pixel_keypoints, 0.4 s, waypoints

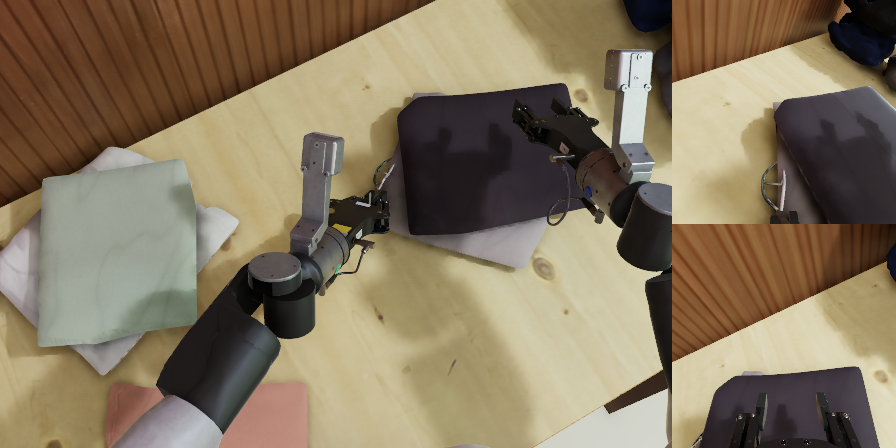R 260 -147 1062, -28 -57 77, 95 -4 32, 47. L 54 -36 1145, 45 -43 78, 89 21 -39, 10. Camera 1092, 0 -35 -94

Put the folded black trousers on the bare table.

R709434514647356514690359512 L422494503475446505463438500
